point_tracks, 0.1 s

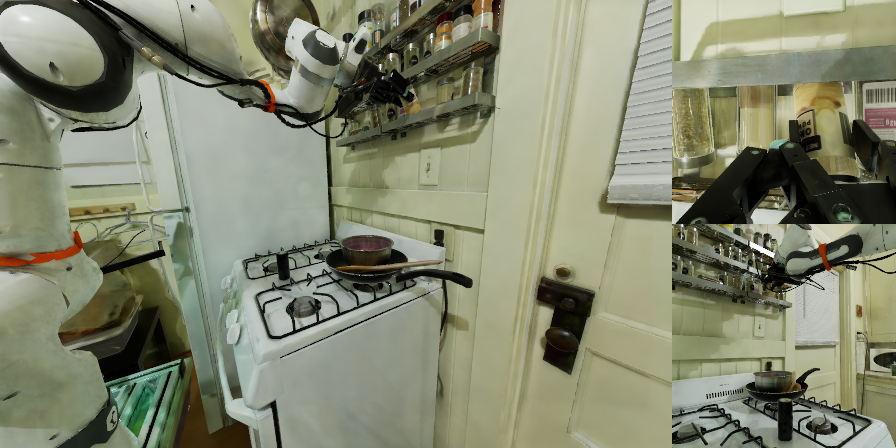R 202 -364 628, 91 26 33, -29 -18 94, 42. Camera 327, -5 -98 -21
0: (370.0, 80.4, 0.589)
1: (411.6, 96.0, 0.599)
2: (398.9, 103.8, 0.658)

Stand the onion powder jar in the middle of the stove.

0: (364.7, 81.1, 0.579)
1: (402.9, 100.0, 0.607)
2: (398.5, 102.8, 0.628)
